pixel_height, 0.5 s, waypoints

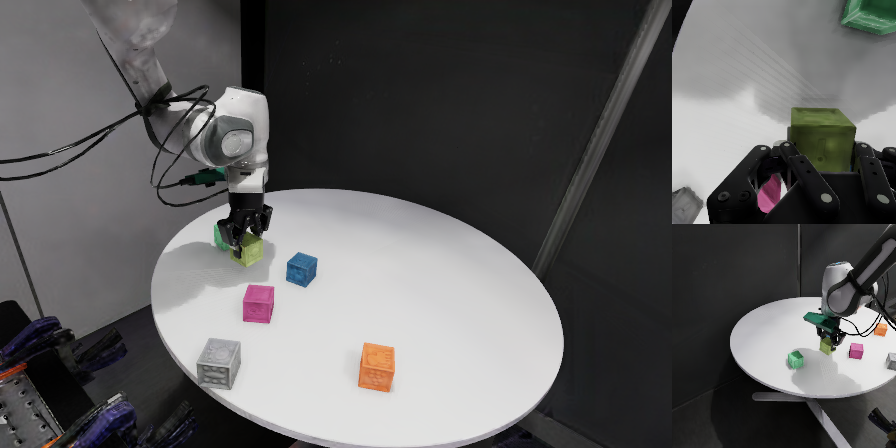R -158 445 698, -1 100 -2, 57 2 82, 49. Camera 517, 5 45 89, 99 -11 0

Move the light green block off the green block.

R245251069502502499460
